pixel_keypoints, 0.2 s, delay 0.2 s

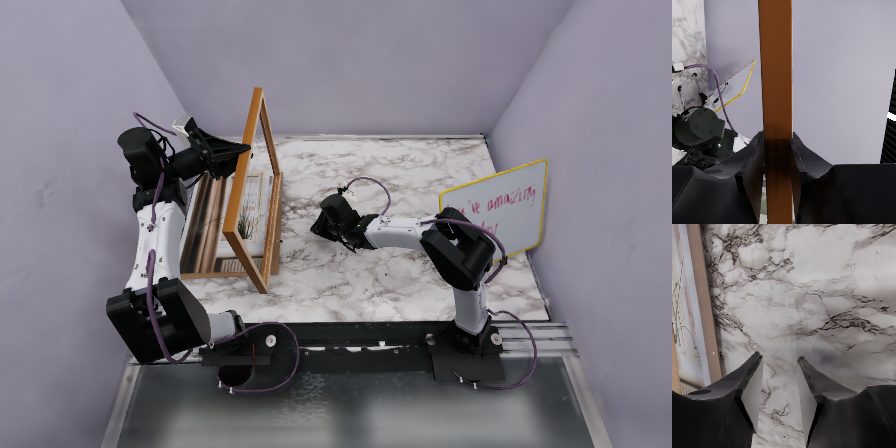R -58 13 923, -46 -19 87, 80 33 50, 30. L -202 -163 641, 79 -51 34, 1 -54 -84, 20. Camera 853, 0 -49 -87

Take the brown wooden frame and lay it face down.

R512509446481489436495499450 L378434492427388504429397478
